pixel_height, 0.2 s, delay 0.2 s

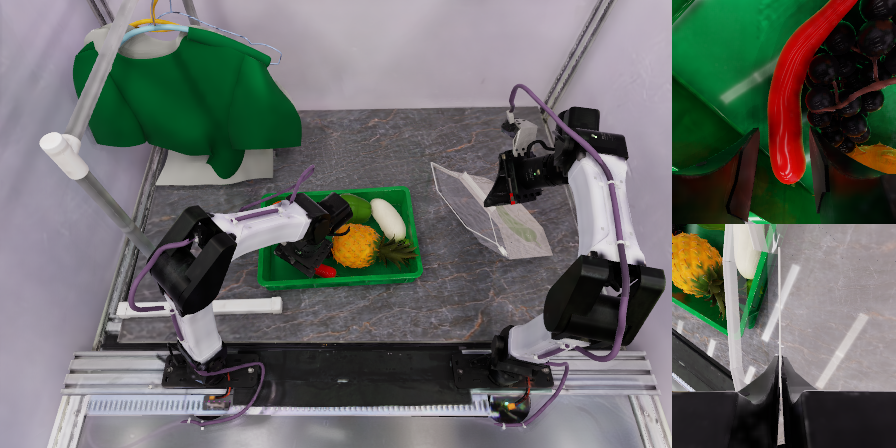R 290 729 473, -54 75 37, 82 40 40, 1. L -82 910 416, -22 96 19, 53 -4 85, 40. Camera 942, -3 87 50, 100 3 0

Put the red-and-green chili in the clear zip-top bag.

R490199214500500500499 L310269020497500503501
